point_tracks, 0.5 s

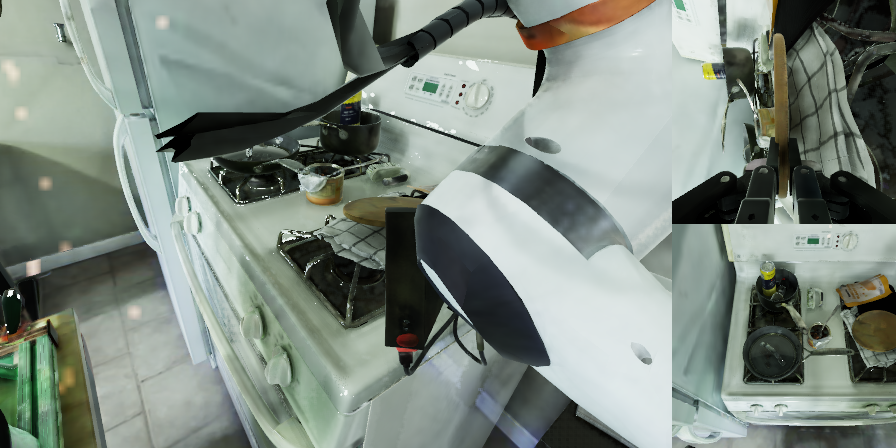R 119 3 466, -14 -22 96, 1 97 23, 10. Camera 341, 4 -85 -53
0: (464.4, 251.9, 0.350)
1: (420.7, 215.7, 0.462)
2: (419.7, 236.1, 0.469)

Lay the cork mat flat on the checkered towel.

0: (455.7, 248.9, 0.353)
1: (412.3, 212.3, 0.467)
2: (412.1, 250.0, 0.474)
